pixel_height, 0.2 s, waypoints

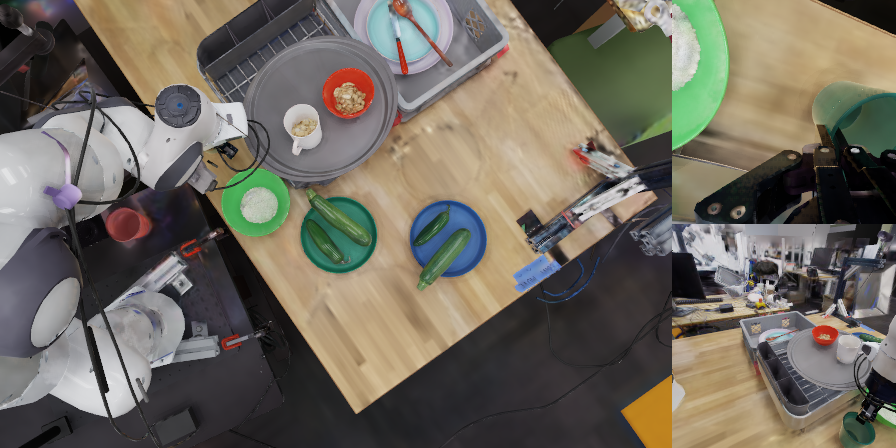R -275 1042 253, -9 99 7, -81 -11 58, 5. Camera 1140, 0 100 7, 100 0 0

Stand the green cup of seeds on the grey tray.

R211143135498500500495
